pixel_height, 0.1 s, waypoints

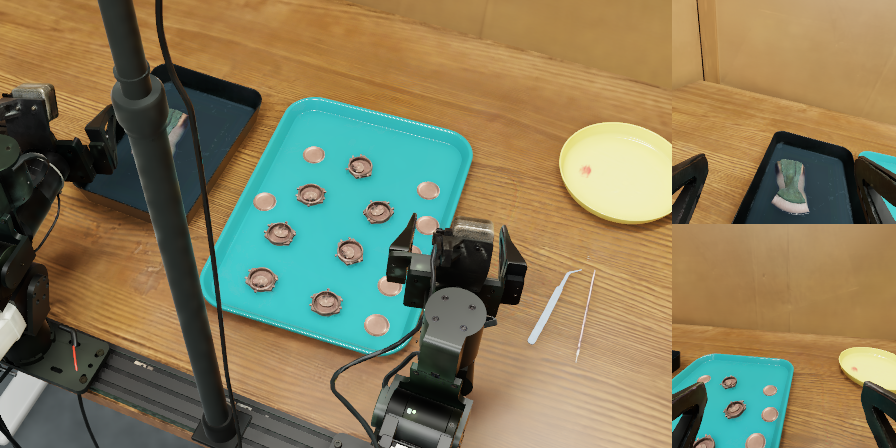R 136 802 577, 15 2 99, 99 1 -15, 93. L -329 805 761, 19 5 98, 97 -15 -18, 94. Camera 999, 0 81 59, 100 0 0

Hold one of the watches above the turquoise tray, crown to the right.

R458230197495498500460 L076113196497501501464
